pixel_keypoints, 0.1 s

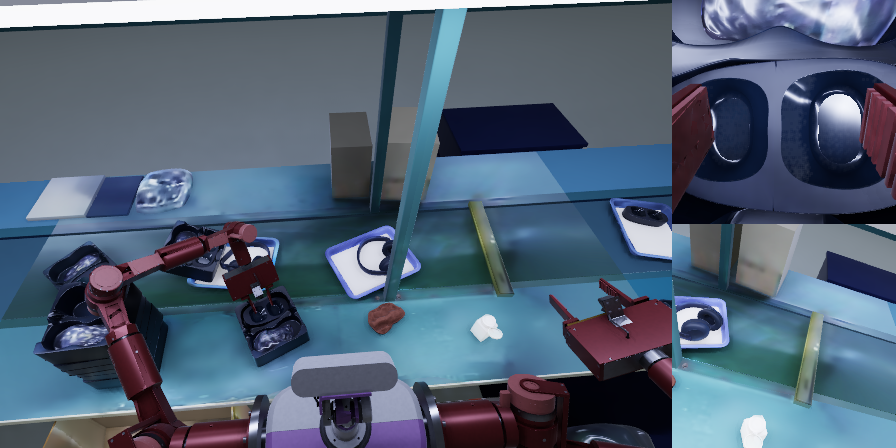R 481 139 694, -9 -45 89, 94 -33 -7, 92. L -251 277 1203, 23 88 43, -87 38 -31, 52. Camera 1215, -1 -65 -76

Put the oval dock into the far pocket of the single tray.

R792673500714618500770592500 L416578499416629499439613502
